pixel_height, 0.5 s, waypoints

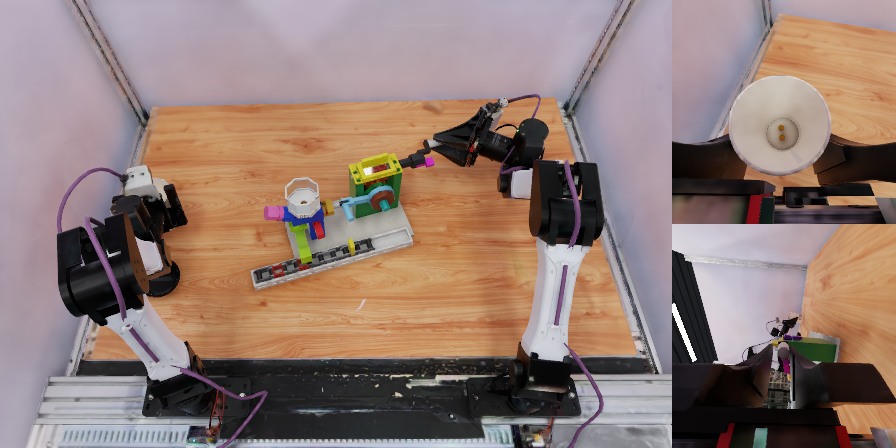R 193 806 689, -89 -4 44, -1 100 6, 25. L -442 899 592, -23 36 90, 97 0 25, 75. Camera 955, -3 86 51, 100 4 0

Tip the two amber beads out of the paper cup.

R438140148500500500499 L158176143490521512494
